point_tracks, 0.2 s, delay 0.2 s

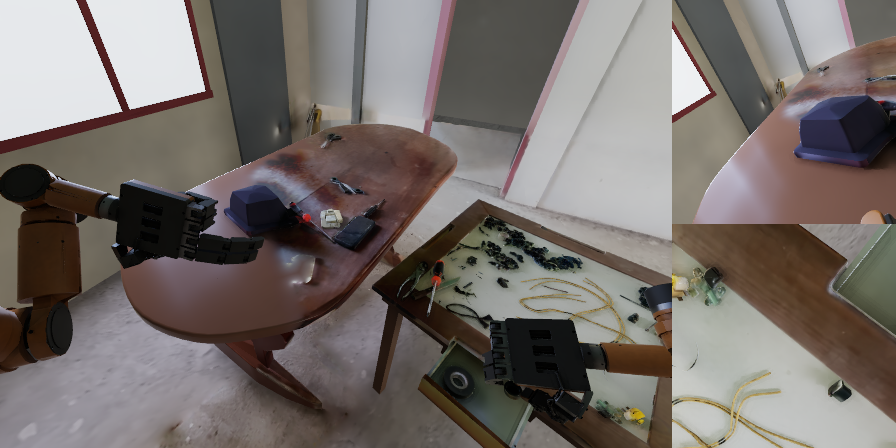R 403 366 663, 28 72 63, 60 37 -70, 29, tips -96 -77 146, -100 -120 148, -64 -120 143, -37 -90 42, -19 -109 35. L -313 16 693, 1 -9 100, 96 -29 -4, 151, tips -94 46 167, -183 208 115, -160 232 110, -37 91 42, -19 109 35. Base. Camera 740, 1 -80 -60
0: (518.6, 362.1, 0.587)
1: (501.8, 376.4, 0.680)
2: (524.2, 393.0, 0.645)
3: (-0.096, -0.077, 0.146)
4: (-0.100, -0.120, 0.148)
5: (-0.064, -0.120, 0.143)
6: (-0.037, -0.090, 0.042)
7: (-0.019, -0.109, 0.035)
10: (176.8, 237.7, 0.574)
11: (238.6, 220.3, 0.690)
12: (171.2, 241.4, 0.696)
13: (-0.094, 0.046, 0.167)
14: (-0.183, 0.208, 0.115)
15: (-0.160, 0.232, 0.110)
16: (-0.037, 0.091, 0.042)
17: (-0.019, 0.109, 0.035)
base: (0.000, 0.000, 0.000)

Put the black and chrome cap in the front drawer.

0: (517.1, 363.5, 0.592)
1: (500.9, 377.5, 0.685)
2: (522.5, 393.6, 0.651)
3: (-0.095, -0.077, 0.146)
6: (-0.038, -0.091, 0.042)
10: (176.8, 237.6, 0.574)
11: (238.6, 220.2, 0.690)
12: (171.2, 241.3, 0.696)
14: (-0.183, 0.207, 0.115)
base: (0.000, 0.000, -0.001)
